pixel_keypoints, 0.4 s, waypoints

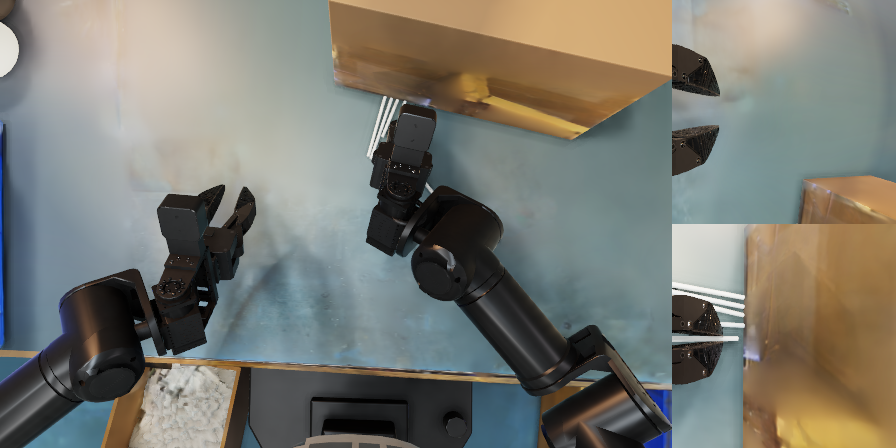R 122 -167 855, 20 -63 75, 97 24 -6, 4. L -162 -51 806, 11 -65 75, 99 10 -6, 29. Camera 871, -5 -5 -100

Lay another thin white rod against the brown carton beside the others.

R564408503567348502578352502 L375528499415455500382450500
